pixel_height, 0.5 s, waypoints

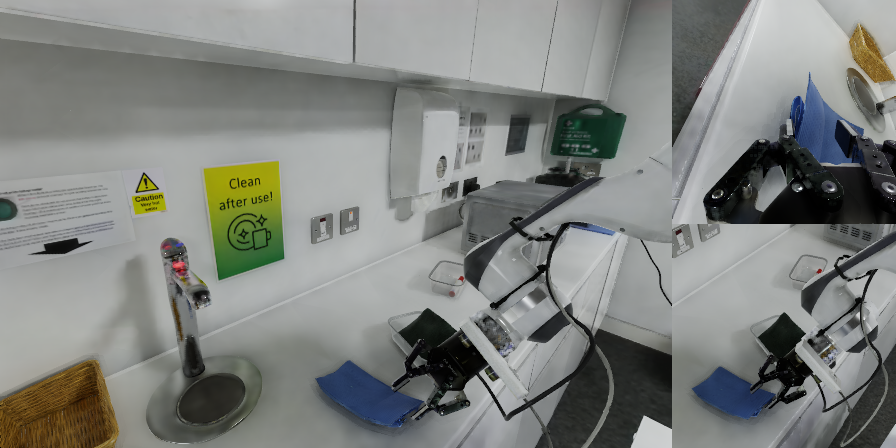R 127 489 461, -82 50 -28, -57 -64 52, 48. Camera 537, 0 31 95, 100 0 0

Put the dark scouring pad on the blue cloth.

R438353128520491495513
